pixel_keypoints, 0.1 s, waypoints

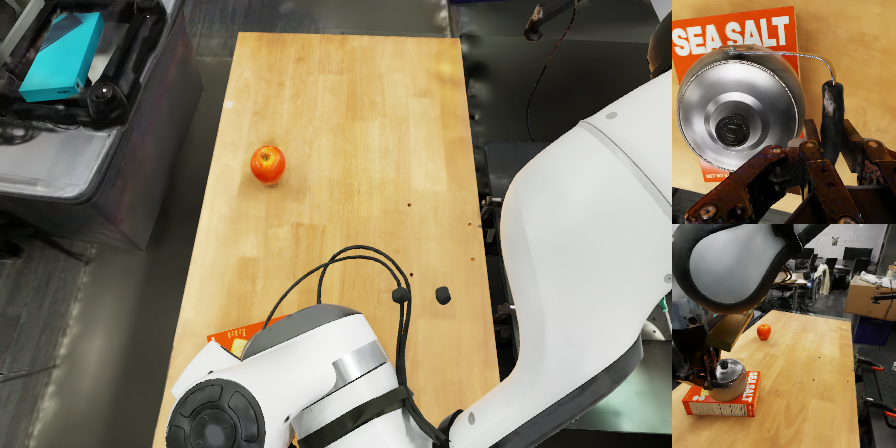R -84 260 602, -1 35 94, 15 92 -35, 18. Camera 809, 0 -45 -90

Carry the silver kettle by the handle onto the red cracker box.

R426822512435771511437793528
